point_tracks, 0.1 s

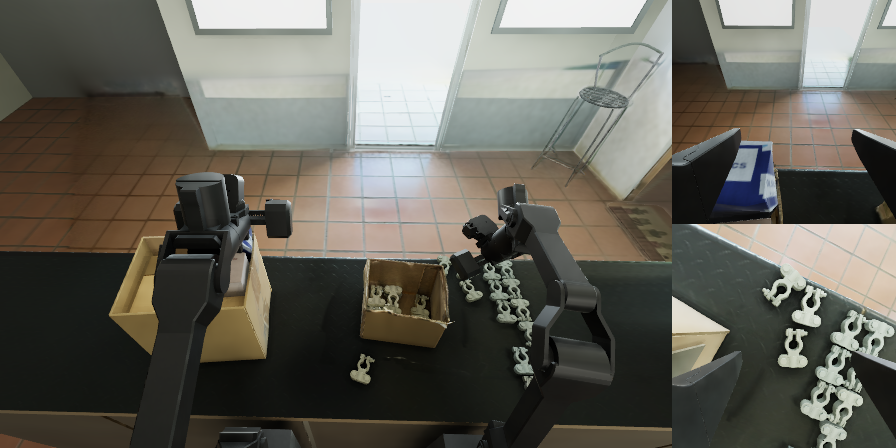R 354 99 802, -3 43 90, 92 -34 20, 86. L -167 -37 600, 1 -43 90, 100 0 -1, 86. Camera 797, -1 -68 -74
0: (502.1, 245.7, 0.694)
1: (460.2, 271.6, 0.791)
2: (495.5, 256.0, 0.812)
10: (225.9, 233.1, 0.491)
11: (274.8, 204.0, 0.599)
12: (218.0, 203.8, 0.600)

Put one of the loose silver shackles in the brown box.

0: (502.1, 248.2, 0.729)
1: (463.1, 278.8, 0.814)
2: (493.6, 261.7, 0.846)
